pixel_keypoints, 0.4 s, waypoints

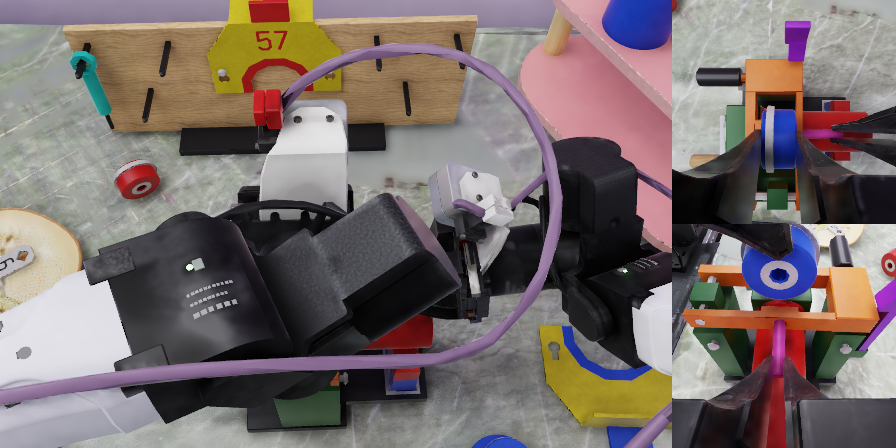R 43 63 593, -98 13 12, -5 -87 49, 9. L -26 31 532, -1 -37 93, 100 -3 0, 28. Camera 706, -1 -51 -86

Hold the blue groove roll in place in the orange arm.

R678579500548617504545587496 L458675515489560512446562512
